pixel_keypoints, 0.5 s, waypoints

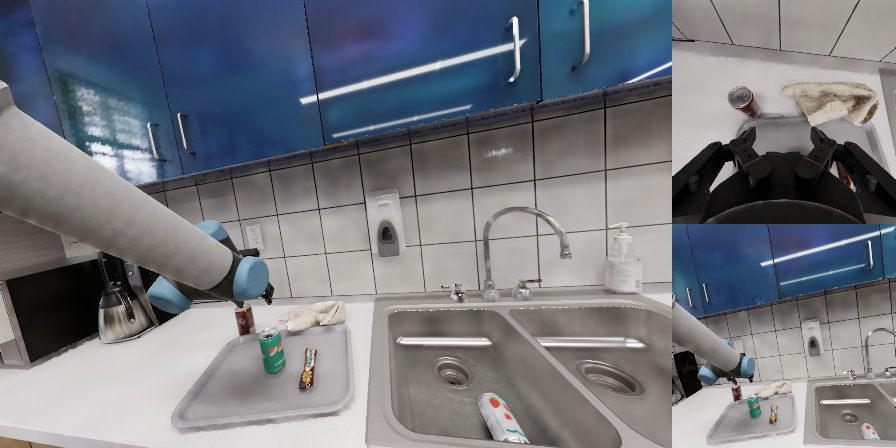R -249 245 658, 16 78 60, 99 -14 -9, 85. Camera 429, -14 -98 -11

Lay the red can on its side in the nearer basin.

R381602551383620577416613592
